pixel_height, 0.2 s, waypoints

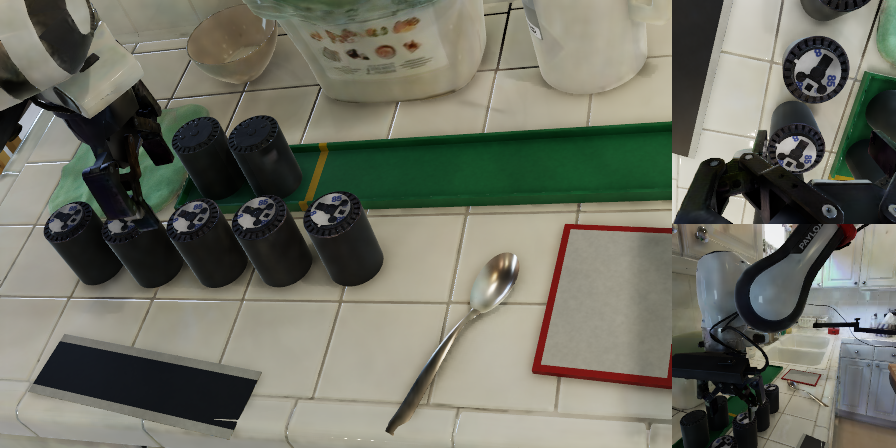R -388 598 678, 0 100 1, 5 -1 100, 88. Camera 708, -23 70 68, 95 31 0

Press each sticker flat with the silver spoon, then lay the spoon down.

R193201119499484500499
